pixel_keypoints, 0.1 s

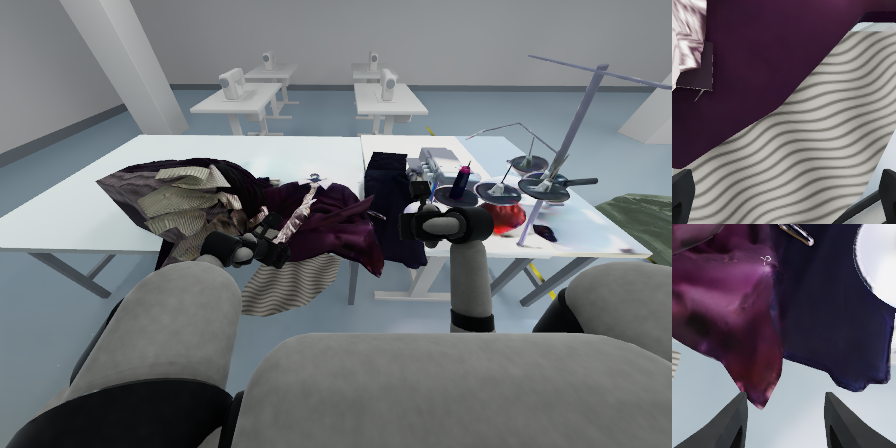R 201 6 605, -6 2 100, 100 -4 6, 37. L -187 87 690, 31 18 93, 87 34 -35, 89. Base. Camera 706, 0 -71 -70

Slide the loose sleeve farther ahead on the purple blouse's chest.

R591503500562504501578503500 L418536500 B510501500
